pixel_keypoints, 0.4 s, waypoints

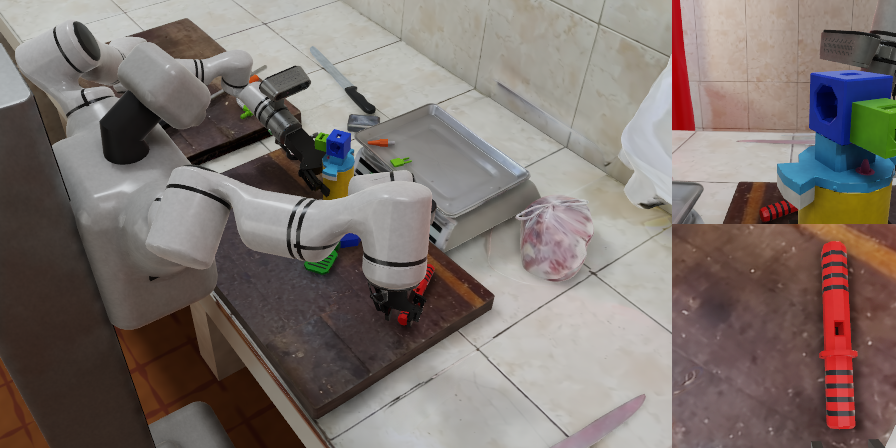R 108 157 1191, 11 61 78, 92 23 -31, 34. L 2 -79 1321, 63 69 -36, -76 45 -48, 58. Camera 1010, 0 -73 -68

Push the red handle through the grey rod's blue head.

R563587505552634506578648508 L462377500488449503513427498
